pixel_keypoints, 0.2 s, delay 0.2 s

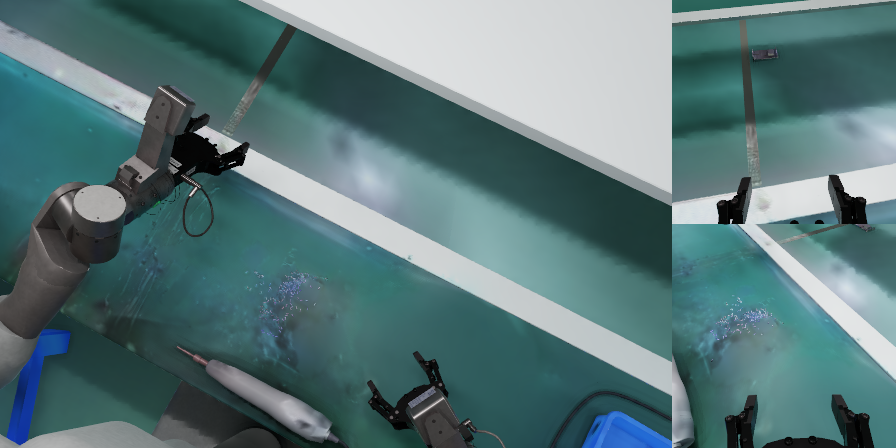R 88 217 889, -43 -55 72, 85 -51 12, 70. L -173 -135 941, 49 -50 71, 81 57 -15, 70. Camera 1019, 0 -24 -97

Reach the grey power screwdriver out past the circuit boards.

R593845505516788501563725505
